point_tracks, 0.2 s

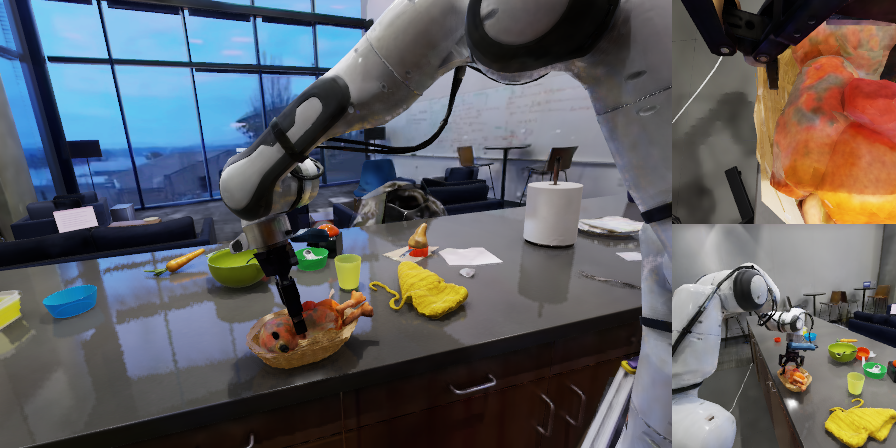R -73 201 642, 30 95 5, -25 2 97, 74. Camera 424, -6 -97 -26
0: (280.2, 268.0, 0.635)
1: (302.5, 332.4, 0.596)
2: (296.0, 319.1, 0.687)

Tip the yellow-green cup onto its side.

0: (277.6, 259.2, 0.635)
1: (299.8, 323.1, 0.595)
2: (293.7, 311.0, 0.686)
